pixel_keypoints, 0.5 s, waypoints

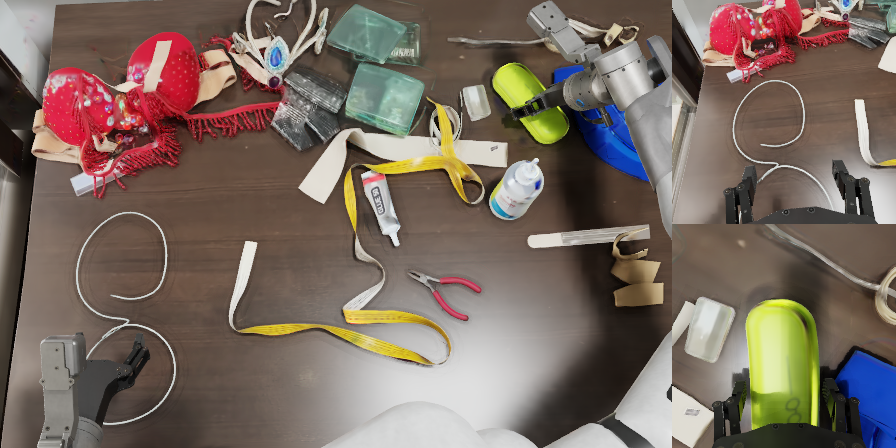R 331 -205 1222, -21 -4 98, 85 -49 16, 72. L -297 154 963, 1 -61 79, 100 0 -1, 72. Camera 1125, 0 -32 -95

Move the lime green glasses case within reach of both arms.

R735301498680330499712303496 L264855511343762503278729512
